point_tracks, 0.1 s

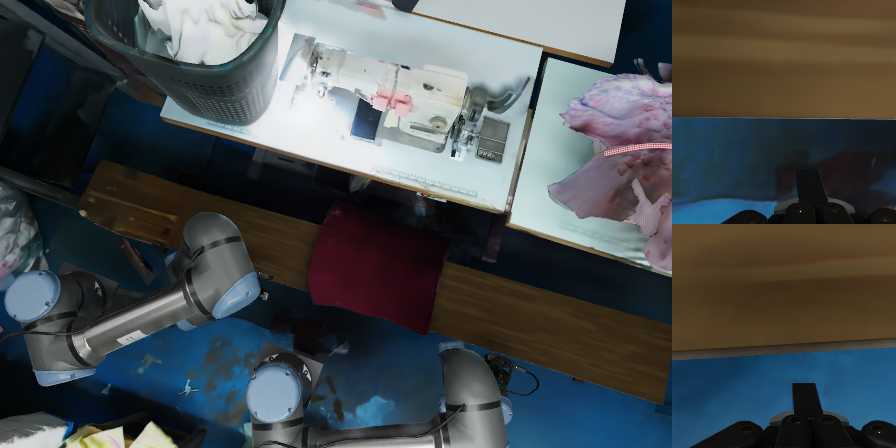R 491 440 1708, 17 -23 96, 93 35 -8, 0. L -256 216 1735, 19 1 98, 95 24 -19, 0. Camera 2155, 0 -20 -98
0: (490.5, 377.7, 1.593)
1: (483.3, 357.8, 1.709)
2: (489.2, 360.0, 1.707)
10: (245.6, 293.6, 1.617)
11: (261.5, 289.9, 1.733)
12: (256.0, 288.4, 1.736)

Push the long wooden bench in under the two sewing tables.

0: (489.2, 375.2, 1.592)
1: (481.3, 356.2, 1.709)
2: (487.2, 358.3, 1.707)
10: (245.7, 293.6, 1.617)
11: (261.6, 289.9, 1.733)
12: (256.0, 288.3, 1.736)
